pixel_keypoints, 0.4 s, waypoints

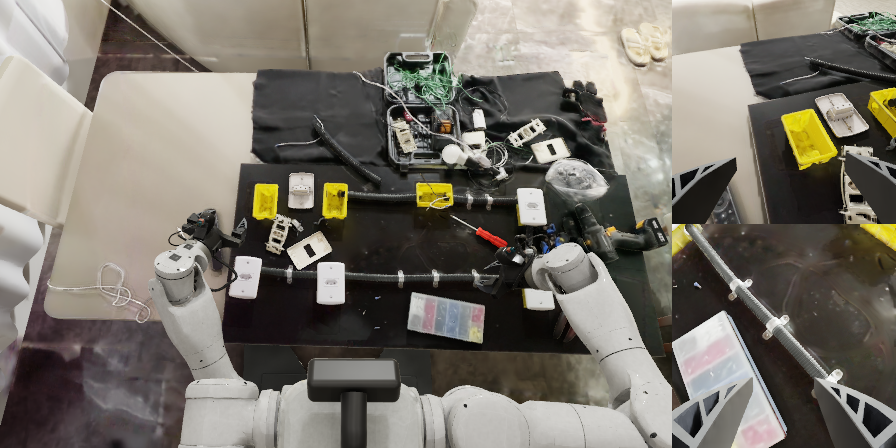R 387 142 1135, -46 15 87, 64 -63 45, 46. L -283 -16 1139, 23 -51 83, 96 27 -10, 90. Camera 1248, 1 -35 -94

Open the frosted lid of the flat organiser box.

R663562537631605519635581526
